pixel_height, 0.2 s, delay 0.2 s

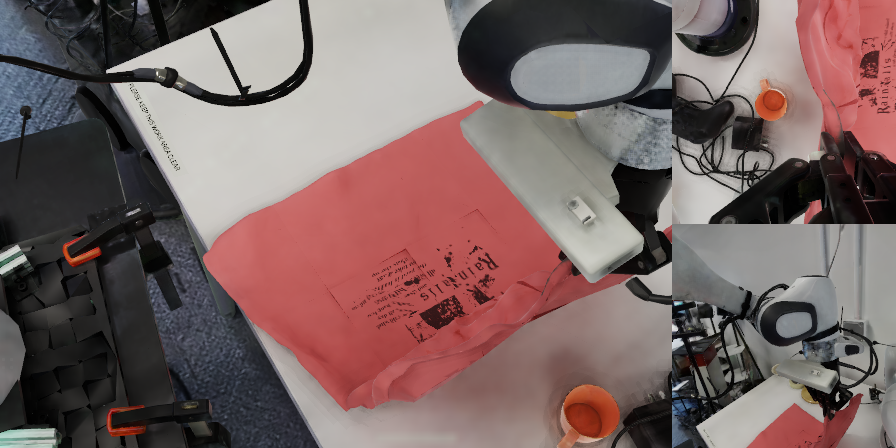R 198 604 314, 1 100 -7, -49 6 87, 9. Camera 889, 0 87 49, 100 0 0

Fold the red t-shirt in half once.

R530178306489500490491
